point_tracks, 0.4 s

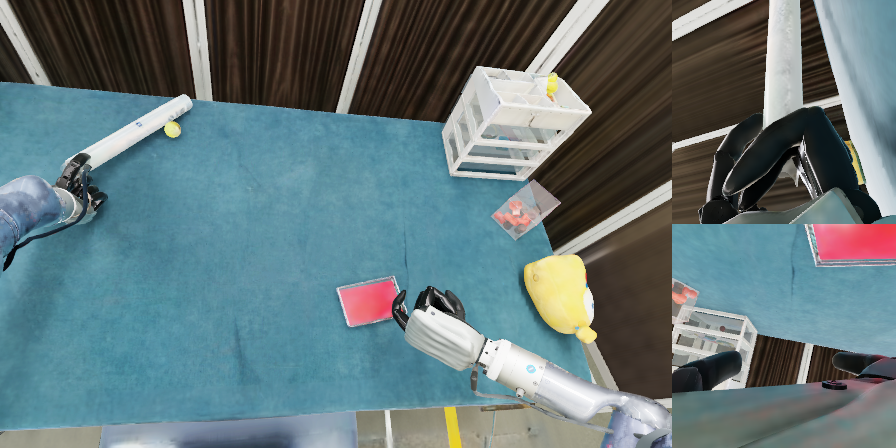R 152 118 658, 7 -36 93, -100 -3 6, 64, tips -9 90 122, -20 142 139, -23 80 86, -37 79 75, -49 78 59. L -476 -117 751, -17 -93 32, -54 36 76, 35, tips 25 91 113, 45 123 134, 40 80 83, 47 80 63, 64 78 55. Camera 753, 19 -47 -86
0: (439.9, 341.0, 0.547)
1: (453.0, 296.1, 0.655)
2: (402.1, 293.8, 0.661)
3: (-0.009, 0.090, 0.122)
4: (-0.020, 0.142, 0.139)
5: (-0.023, 0.080, 0.086)
6: (-0.037, 0.079, 0.075)
7: (-0.049, 0.078, 0.059)
10: (83.3, 221.1, 0.713)
11: (84.4, 169.2, 0.772)
12: (86.3, 155.3, 0.731)
13: (0.025, 0.091, 0.113)
14: (0.045, 0.123, 0.134)
15: (0.040, 0.080, 0.083)
16: (0.047, 0.080, 0.063)
17: (0.064, 0.078, 0.055)

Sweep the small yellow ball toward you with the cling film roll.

0: (440.0, 341.1, 0.547)
1: (454.8, 296.3, 0.655)
2: (400.7, 293.8, 0.661)
4: (-0.020, 0.141, 0.139)
10: (80.9, 220.0, 0.713)
11: (91.5, 163.5, 0.762)
12: (92.0, 158.9, 0.746)
